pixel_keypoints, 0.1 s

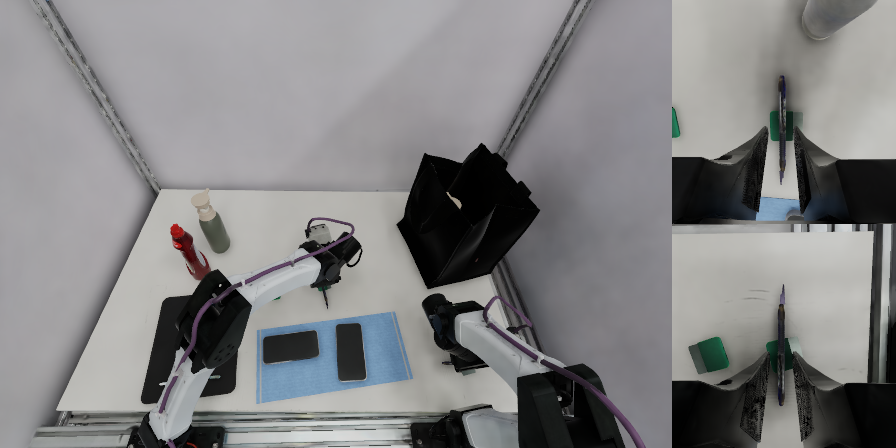R 331 332 771, 68 47 56, -2 78 -63, 24. L -43 153 903, -17 8 98, 97 -19 18, 23. Camera 842, 2 -62 -79

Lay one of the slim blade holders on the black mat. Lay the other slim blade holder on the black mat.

R609686511630688512635721507 L492588509494578509478584507
